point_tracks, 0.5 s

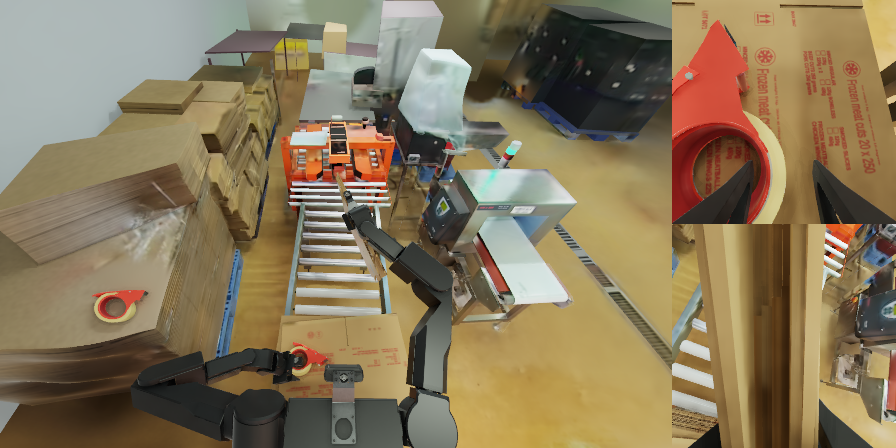R 81 -18 1074, 1 7 100, 92 -40 1, 29. L -149 571 1035, 59 55 59, 2 72 -69, 45. Camera 2155, 3 -67 -74
0: (358.4, 216.7, 0.954)
1: (350.7, 222.0, 1.074)
2: (361.9, 217.1, 1.074)
10: (274.6, 364.9, 0.965)
11: (296.5, 382.0, 1.013)
12: (298.0, 363.5, 1.058)

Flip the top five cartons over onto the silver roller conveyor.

0: (353.4, 221.4, 0.987)
1: (352.2, 221.2, 1.107)
2: (356.2, 218.4, 1.105)
10: (258.0, 355.6, 0.938)
11: (281.3, 372.6, 0.991)
12: (283.1, 353.7, 1.034)
